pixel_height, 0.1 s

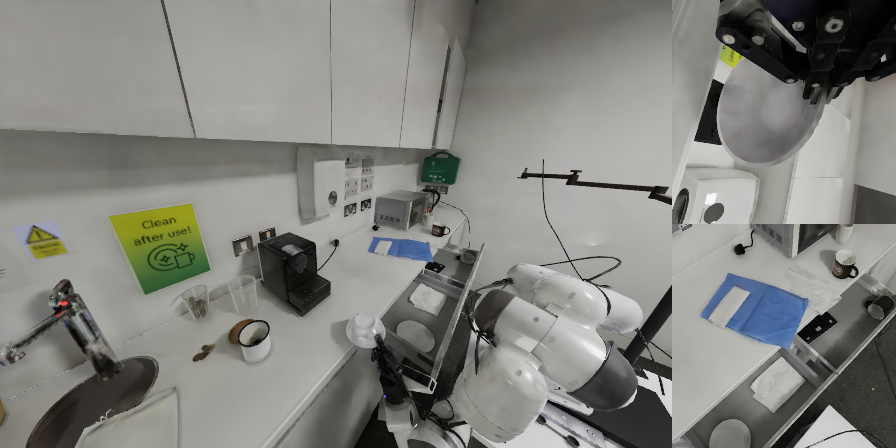R 129 547 427, -32 -82 48, 43 -58 -70, 8. Camera 605, 0 35 94, 100 0 0

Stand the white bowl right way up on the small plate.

R378338058499499502493
